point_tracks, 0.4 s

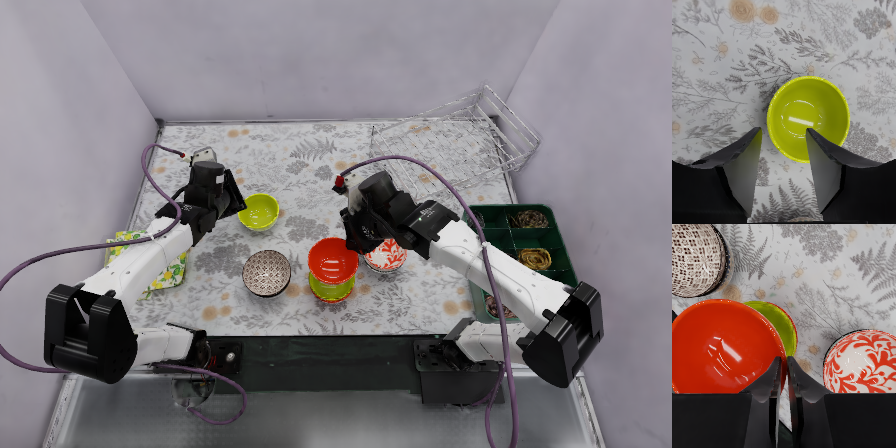R 30 41 785, -56 7 82, 70 -49 52, 5. L -263 -58 891, -7 -35 94, 94 -33 -5, 39. Camera 888, -1 -48 -88
0: (386.2, 240.7, 0.686)
1: (345.8, 245.3, 0.779)
2: (353.4, 239.4, 0.792)
10: (220.9, 216.6, 0.779)
11: (243.0, 197.2, 0.889)
12: (221.3, 205.1, 0.893)

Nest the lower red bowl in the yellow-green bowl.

0: (383.3, 244.8, 0.701)
1: (344.6, 248.4, 0.794)
2: (350.6, 243.8, 0.805)
10: (221.5, 215.6, 0.795)
11: (245.1, 195.2, 0.903)
12: (223.7, 202.5, 0.909)
